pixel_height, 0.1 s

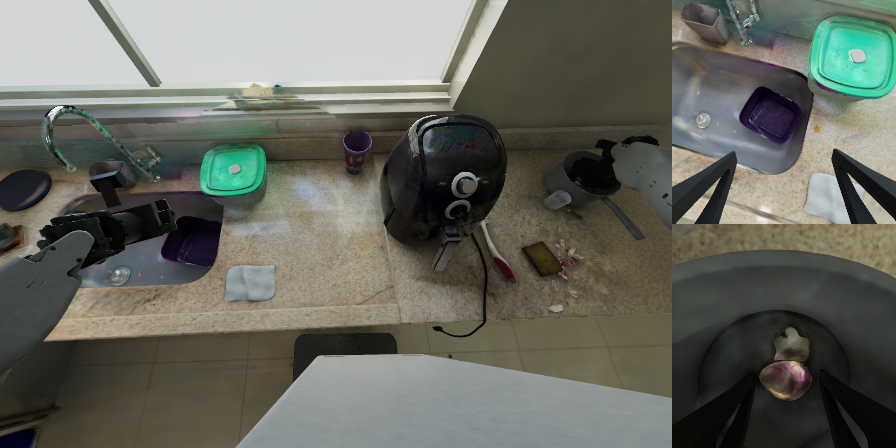R 815 712 480, 20 95 24, 90 -8 -43, 61. L -409 523 242, -18 82 55, 95 0 31, 89. Base. Head 0 65. Camera 736, 1 91 41, 100 -1 0

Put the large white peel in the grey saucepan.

R577181024500500500502 L152220213500500500500 B500500500
